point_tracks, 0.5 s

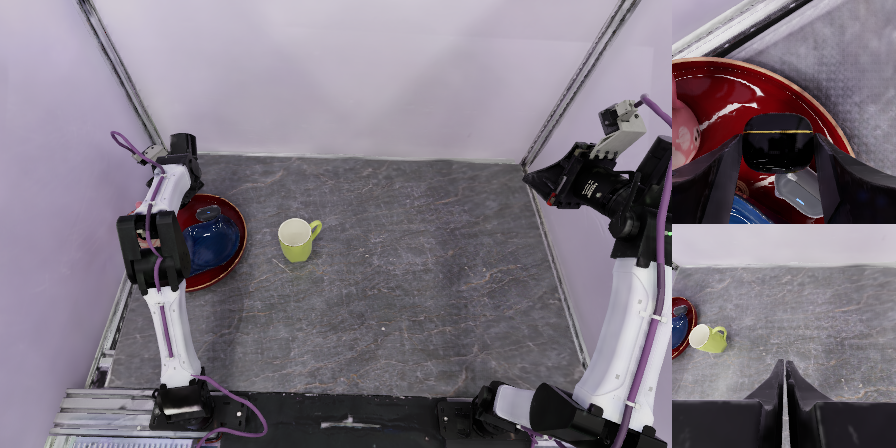R 336 -82 661, -34 -55 76, 91 -1 41, 0. L -431 -68 1073, -58 14 80, 51 -71 49, 54. Camera 939, 1 -54 -84
0: (593.2, 213.4, 0.570)
1: (529.2, 175.8, 0.657)
2: (537.6, 176.3, 0.665)
10: (192.0, 190.2, 0.976)
11: (189.2, 190.6, 1.091)
12: (170.1, 208.7, 1.054)

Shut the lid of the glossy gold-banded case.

0: (593.2, 213.2, 0.570)
1: (529.2, 175.7, 0.657)
2: (537.5, 176.2, 0.665)
10: (193.7, 195.6, 0.990)
11: (188.2, 198.0, 1.100)
12: (175.3, 210.4, 1.075)
